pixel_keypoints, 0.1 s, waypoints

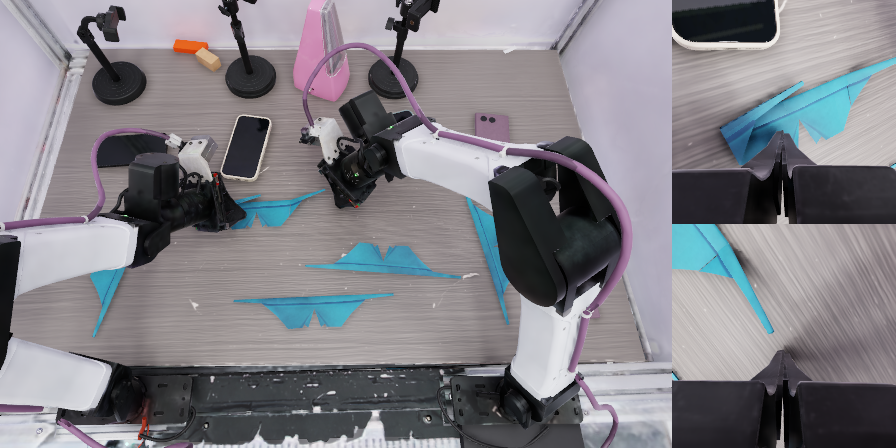R 7 -44 765, -52 22 82, 53 -67 52, 0. L -183 -24 751, 48 -28 83, 87 4 -48, 0. Camera 709, 1 -38 -92

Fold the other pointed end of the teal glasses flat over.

R542444490496454487503448488 L354513502407488504399487504
